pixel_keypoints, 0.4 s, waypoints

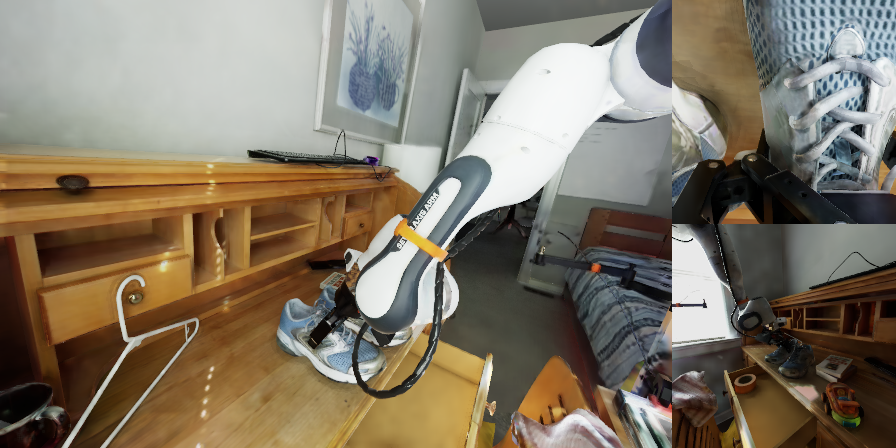R -31 251 613, -50 74 44, -50 16 -85, 80. Camera 592, 10 -96 -25

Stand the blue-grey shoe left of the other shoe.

R512618503492655478477675533
